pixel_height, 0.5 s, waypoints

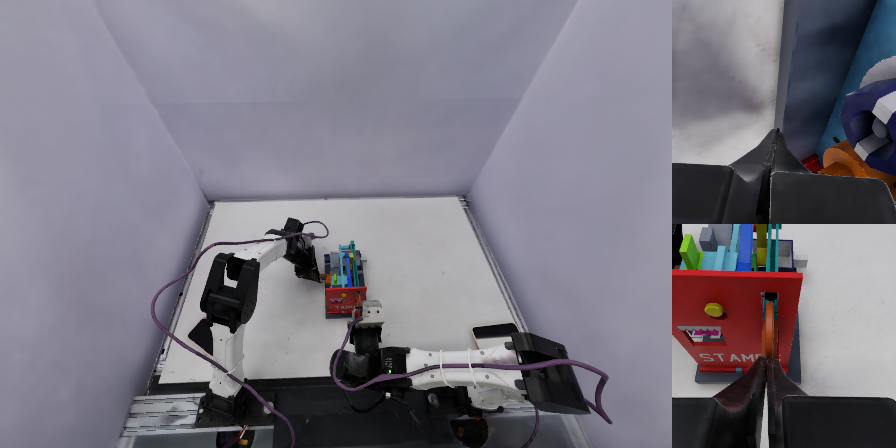R 66 715 257, -4 20 98, 100 0 4, 4. L -60 844 420, 55 83 3, 83 -55 9, 0. Camera 878, 0 79 62, 100 0 0

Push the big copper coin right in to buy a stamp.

R360311163500500500499 L323273041509479475500
